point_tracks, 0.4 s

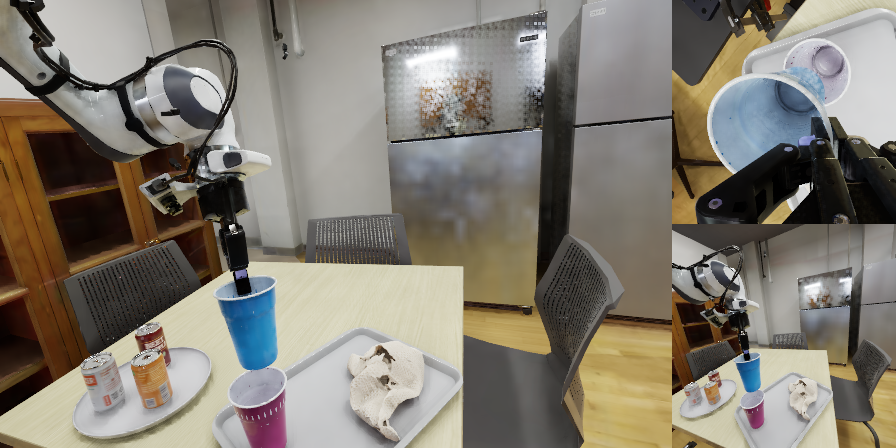R -147 98 546, 24 97 -7, -34 15 93, 6. Camera 490, -11 -96 -25
0: (226.3, 212.8, 0.554)
1: (243.8, 286.3, 0.534)
2: (242.2, 286.0, 0.558)

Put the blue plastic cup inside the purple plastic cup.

0: (221.4, 219.1, 0.547)
1: (238.2, 294.2, 0.531)
2: (236.9, 292.8, 0.556)
